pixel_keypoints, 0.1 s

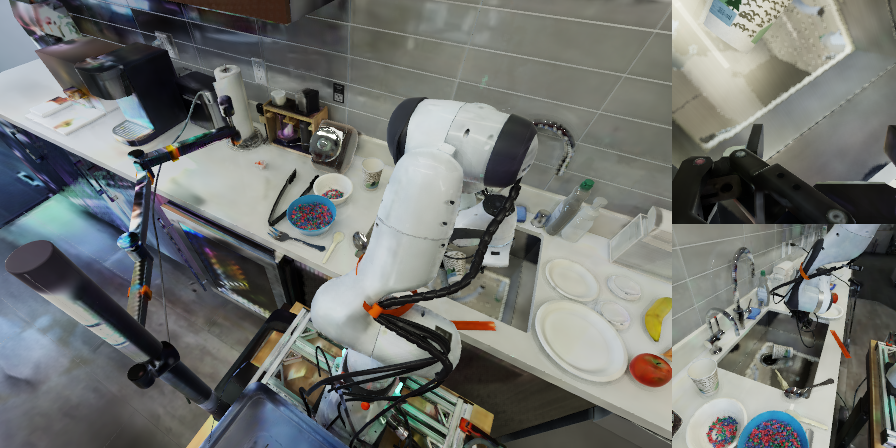R 503 127 1005, 34 50 80, 80 -59 3, 88. Camera 1052, 0 -65 -76

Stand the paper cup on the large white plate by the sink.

R650539546624568554659553545
